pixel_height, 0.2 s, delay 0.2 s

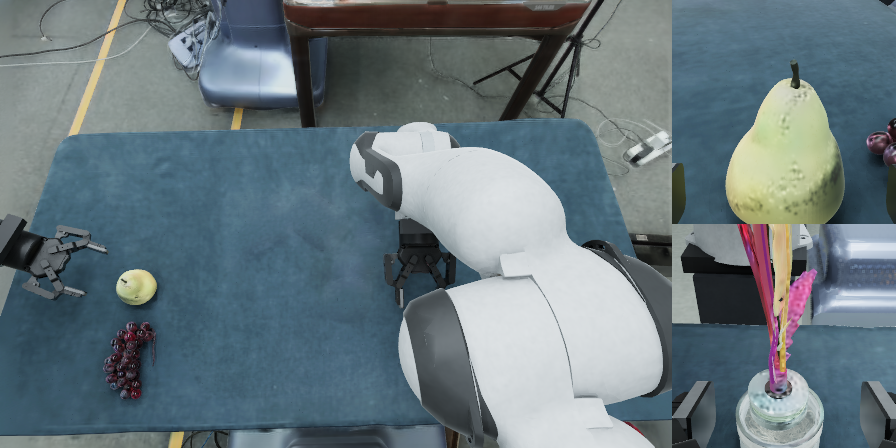R 155 738 165, 2 40 -92, -100 -1 -3, 64. L -506 764 232, 90 37 -22, -23 -2 -97, 85. Camera 851, -1 91 40, 100 1 0

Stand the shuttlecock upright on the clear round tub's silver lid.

R423300117500500498501 L094272087500500500501
